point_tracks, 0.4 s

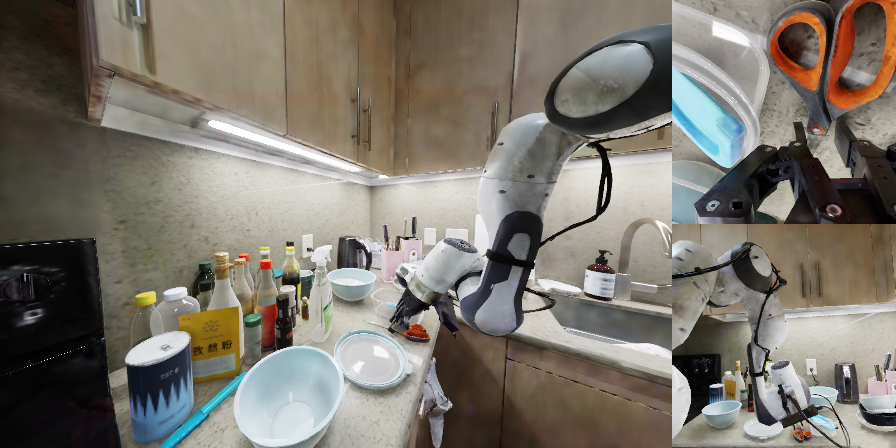R 184 327 610, -34 81 47, -40 33 -85, 31. Camera 391, 0 -100 -7
0: (412.6, 301.9, 0.553)
1: (394.0, 318.8, 0.631)
2: (391.7, 331.1, 0.588)

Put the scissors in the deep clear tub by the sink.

0: (413.3, 302.0, 0.550)
1: (394.9, 319.4, 0.628)
2: (392.7, 331.8, 0.584)
